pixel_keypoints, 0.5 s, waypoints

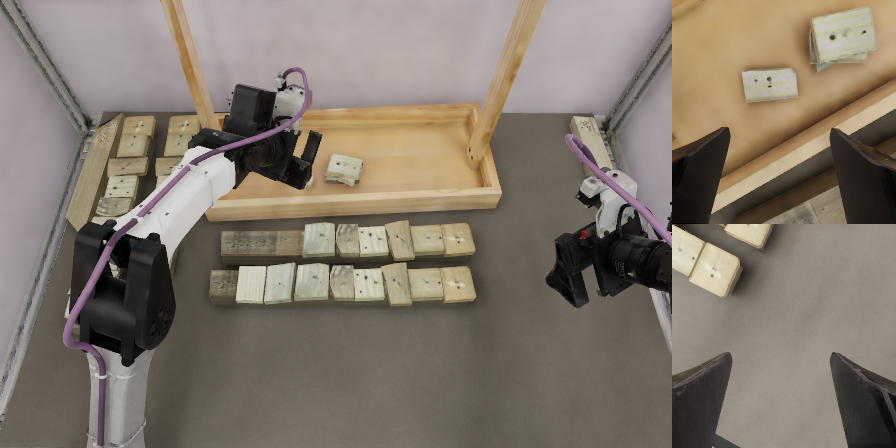R 346 59 748, -34 -15 93, 87 -43 25, 80. L -90 -109 951, 34 -16 93, 88 40 -25, 84. Camera 875, -1 -51 -86

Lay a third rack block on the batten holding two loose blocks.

R811593500709585499762537500 L431407525481408529428387521
